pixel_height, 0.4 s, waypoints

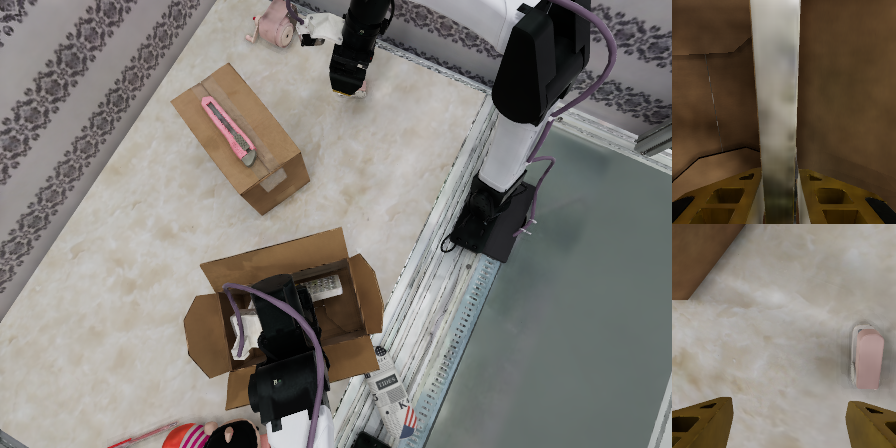R 3 614 417, -25 96 -12, 16 17 97, 56. L -86 657 0, -12 92 38, -23 -40 89, 14. Camera 767, -2 98 21, 100 2 0

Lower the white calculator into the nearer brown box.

R347060119516506493499 L299301078495501497487
